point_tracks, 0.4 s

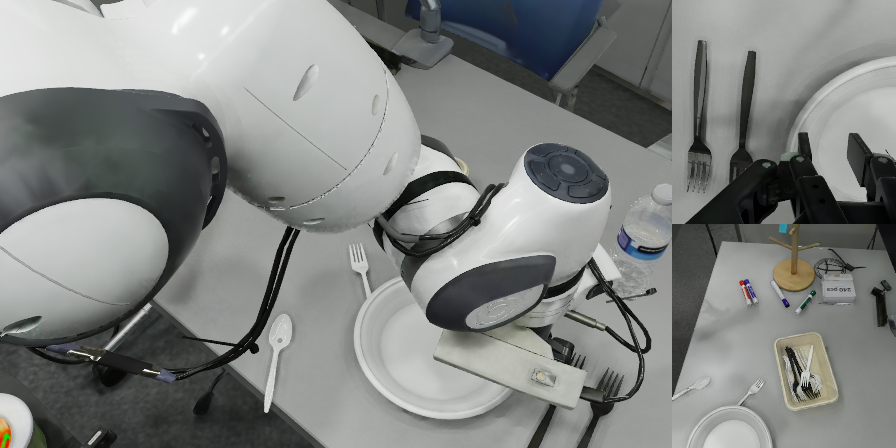R 187 168 843, 1 61 79, -91 -32 26, 33. Camera 841, 0 -66 -75
0: (515.7, 315.6, 0.749)
1: (518.9, 377.0, 0.836)
2: (474.7, 360.1, 0.850)

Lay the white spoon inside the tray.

0: (455.9, 296.5, 0.754)
1: (467.4, 360.3, 0.840)
2: (423.4, 346.7, 0.853)
